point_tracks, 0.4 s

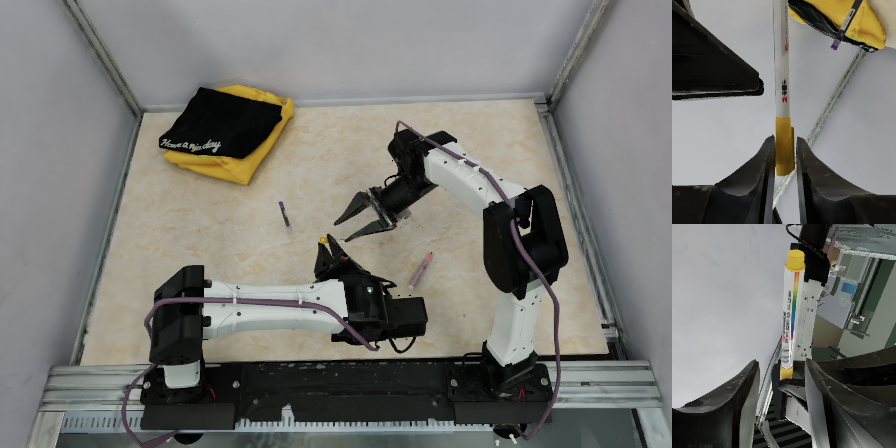R 21 10 862, -77 57 27, 54 82 -18, 32. L -11 40 817, -13 -52 85, -77 59 24, 12. Camera 962, -4 -49 -87
0: (398.2, 191.9, 0.830)
1: (339.4, 218.0, 0.867)
2: (354.3, 240.5, 0.858)
10: (339.1, 289.1, 0.715)
11: (323.0, 251.7, 0.821)
12: (336.8, 241.2, 0.813)

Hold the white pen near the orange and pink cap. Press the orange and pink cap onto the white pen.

0: (418.2, 177.0, 0.816)
1: (361.5, 204.6, 0.873)
2: (380.1, 227.6, 0.870)
10: (345.8, 266.3, 0.740)
11: (330.4, 235.0, 0.847)
12: (339.0, 228.7, 0.844)
